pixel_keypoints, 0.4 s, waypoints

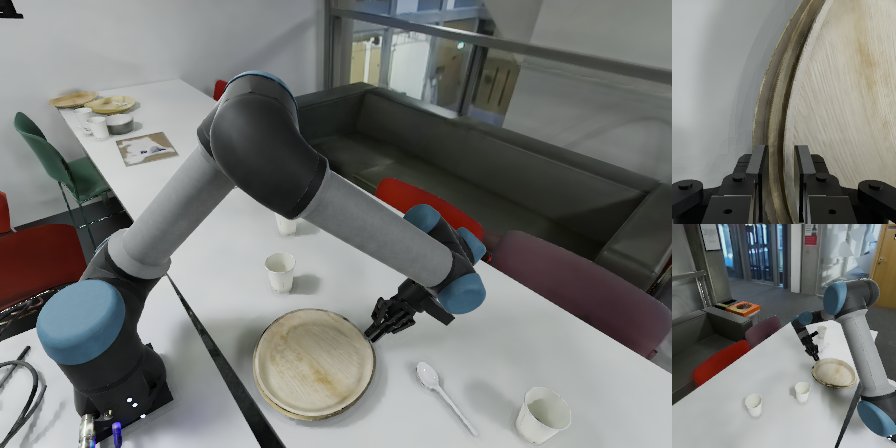R 87 245 816, -68 71 17, -63 -47 -62, 14. Camera 735, 3 -80 -60

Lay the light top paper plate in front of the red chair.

R572614499539671499530664499
